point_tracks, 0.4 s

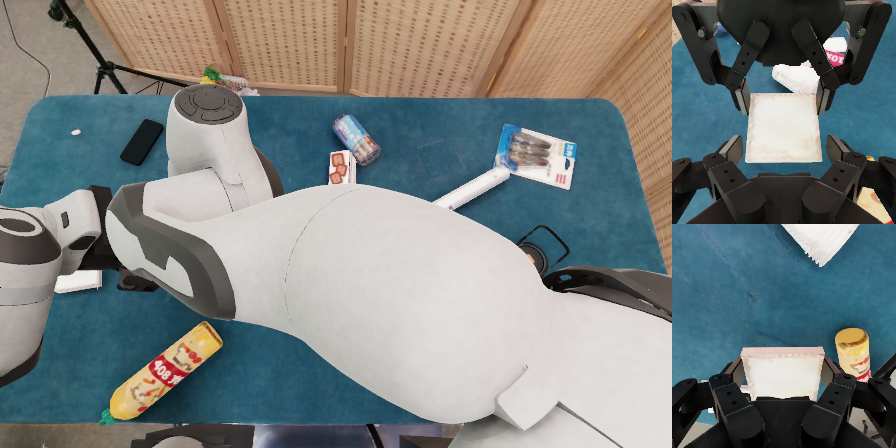R -229 21 727, -30 45 84, 36 87 -34, 74. L -274 38 715, 56 8 82, 38 86 -34, 85. Camera 853, 1 -37 -93
0: (202.2, 201.1, 0.626)
1: (192.7, 212.7, 0.743)
2: (207.1, 261.9, 0.710)
10: (96.9, 244.2, 0.617)
11: (178.7, 275.5, 0.697)
12: (163.2, 219.9, 0.733)

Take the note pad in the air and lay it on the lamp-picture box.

0: (202.3, 201.1, 0.626)
1: (195.6, 222.7, 0.736)
2: (204.0, 251.1, 0.717)
10: (103.4, 244.5, 0.625)
11: (180.5, 264.2, 0.713)
12: (170.6, 230.3, 0.735)
